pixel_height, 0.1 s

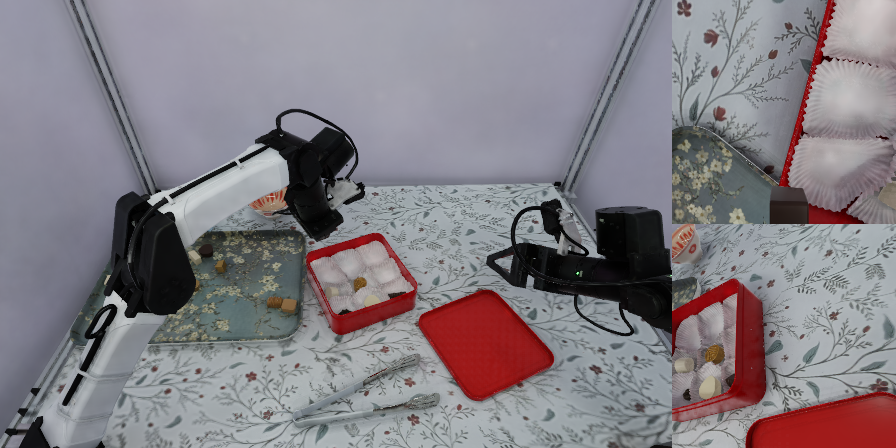R 287 507 468, -51 52 69, 84 48 26, 92. L -44 539 598, 10 93 35, 57 23 -79, 15. Camera 667, -2 66 75, 100 3 0

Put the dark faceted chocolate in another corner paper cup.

R512264160 L324251080490505507499
